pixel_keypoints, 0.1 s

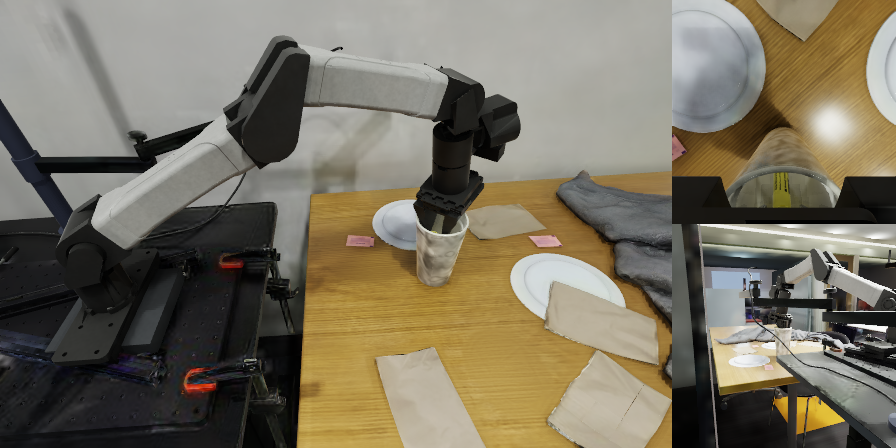R 175 20 650, 18 66 73, 75 38 -53, 28. Camera 554, -6 -78 -63

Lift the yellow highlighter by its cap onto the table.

R599443496588510494609525498
